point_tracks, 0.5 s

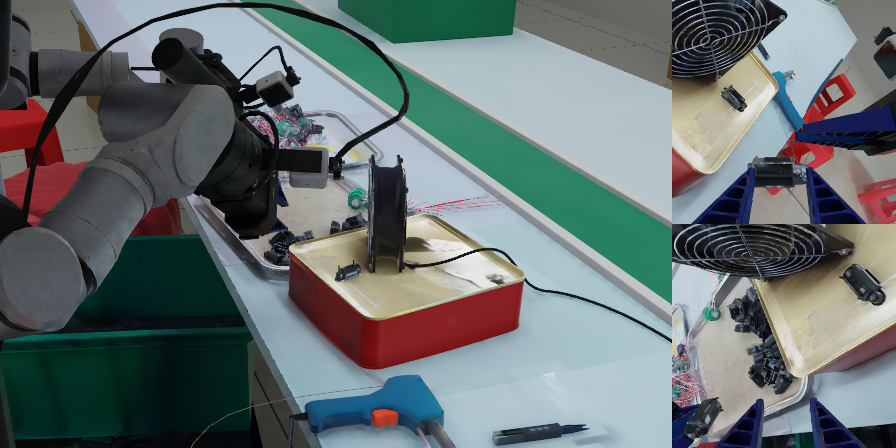R -65 -11 1172, 41 31 86, -1 94 -33, 30. L -91 -66 1254, 54 54 -64, -43 -48 -77, 33. Camera 603, 0 -91 -41
0: (234.9, 181.1, 1.069)
1: (283.7, 195.9, 1.181)
2: (282.5, 233.8, 1.164)
10: (224.7, 131.0, 1.331)
11: (257.5, 163.7, 1.234)
12: (276.7, 184.3, 1.274)

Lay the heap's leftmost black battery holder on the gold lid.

0: (222.0, 174.0, 1.062)
1: (274.3, 175.3, 1.174)
2: (251.4, 213.3, 1.176)
10: (221.2, 133.4, 1.320)
11: (256.4, 168.2, 1.228)
12: (264.8, 176.5, 1.242)
